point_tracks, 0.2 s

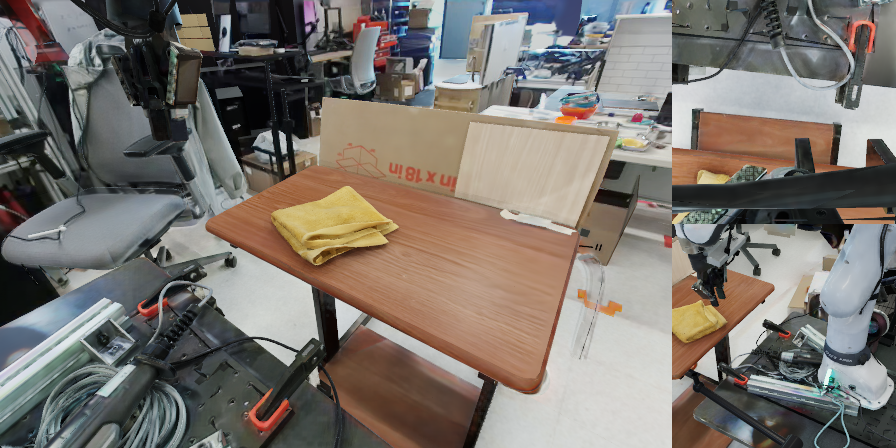R -207 -114 408, 1 94 35, -85 -18 50, 34. Camera 332, -7 -84 -54
0: (148.2, 19.4, 0.366)
1: (182.1, 132.3, 0.394)
2: (156.1, 130.7, 0.421)

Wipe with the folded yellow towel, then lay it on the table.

0: (196.3, 32.7, 0.386)
1: (226.0, 139.3, 0.418)
2: (202.6, 136.0, 0.449)
